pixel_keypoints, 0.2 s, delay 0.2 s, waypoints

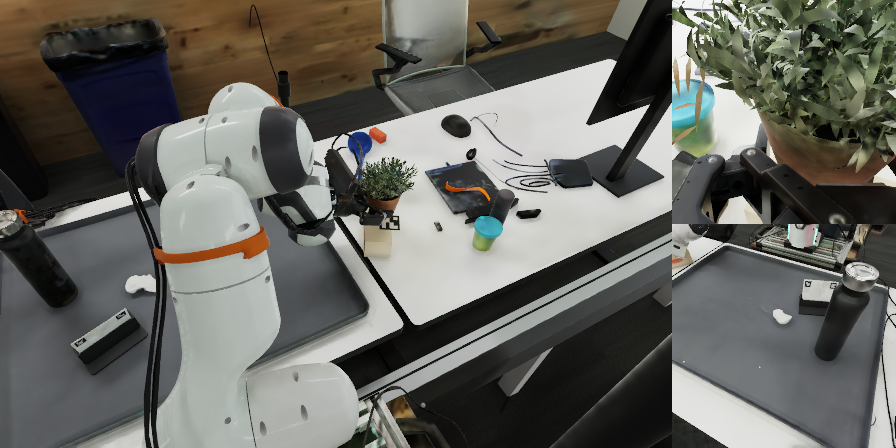R 127 -54 1127, 87 0 49, 36 68 -64, 79. Camera 892, 0 -68 -73

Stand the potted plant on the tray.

R508467495543458483552480506
